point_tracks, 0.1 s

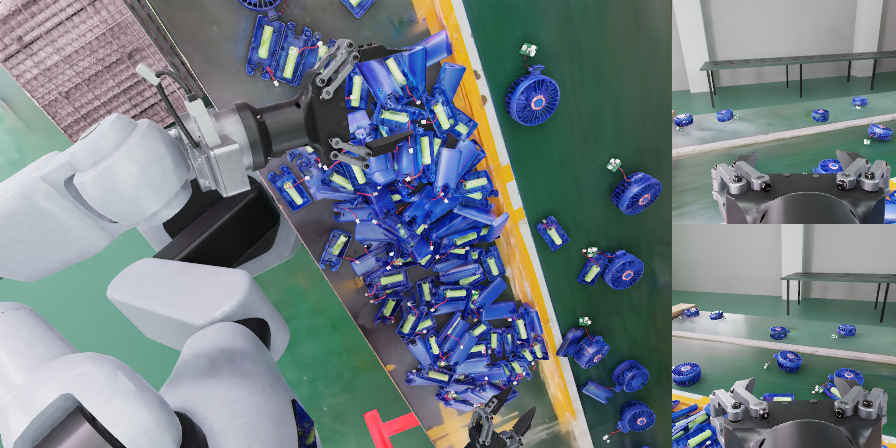R 348 328 804, 65 -76 5, 67 60 43, 90. L 78 -145 478, 91 -32 28, 15 86 48, 90. Camera 753, 16 46 -87
0: (481.6, 449.7, 0.798)
1: (507.3, 386.5, 0.780)
2: (535.8, 411.3, 0.828)
10: (306.8, 120.8, 0.444)
11: (410.0, 140.7, 0.504)
12: (402.5, 40.9, 0.451)

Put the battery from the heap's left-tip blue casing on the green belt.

0: (481.5, 448.9, 0.799)
1: (506.9, 386.1, 0.779)
2: (535.1, 409.6, 0.829)
10: (306.2, 122.0, 0.445)
11: (410.2, 139.4, 0.504)
12: (400.1, 39.8, 0.451)
